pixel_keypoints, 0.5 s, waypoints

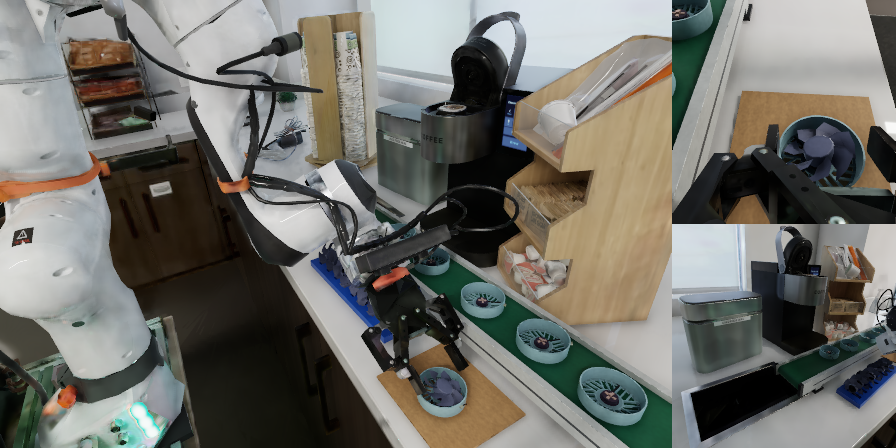R 140 205 530, 46 79 -40, -87 30 -39, 64. Camera 488, -10 -87 -48

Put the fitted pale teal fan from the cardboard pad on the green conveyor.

R560594468628696483582737485
